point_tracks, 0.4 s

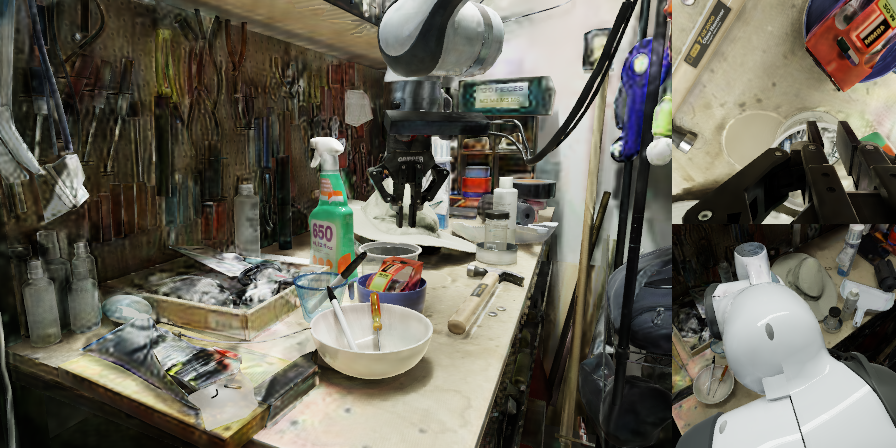R 115 -7 760, -1 97 24, -99 2 -12, 18. Camera 266, -2 -98 -19
0: (409.1, 146.1, 0.731)
1: (417.1, 219.5, 0.763)
2: (394.5, 220.0, 0.758)

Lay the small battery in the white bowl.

0: (403.6, 156.8, 0.778)
1: (411.0, 224.6, 0.815)
2: (390.1, 225.5, 0.809)
